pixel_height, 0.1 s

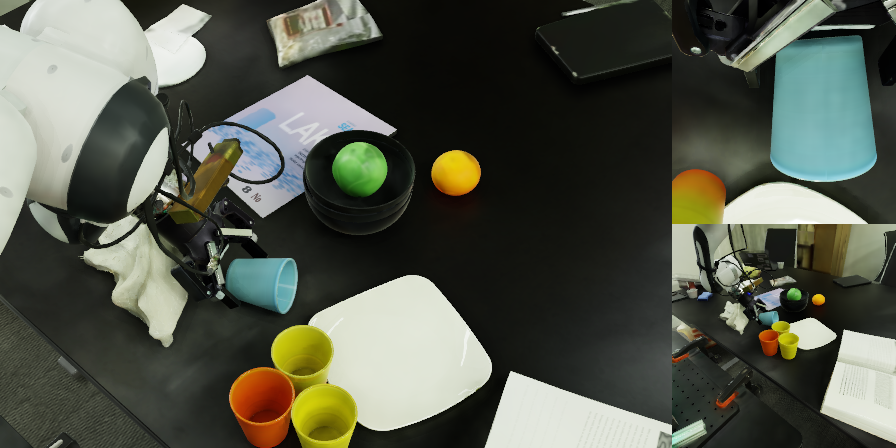R -120 932 730, 65 72 -25, 35 0 94, 84. Camera 958, 0 74 67, 100 0 0

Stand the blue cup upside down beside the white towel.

R251282026500500500496
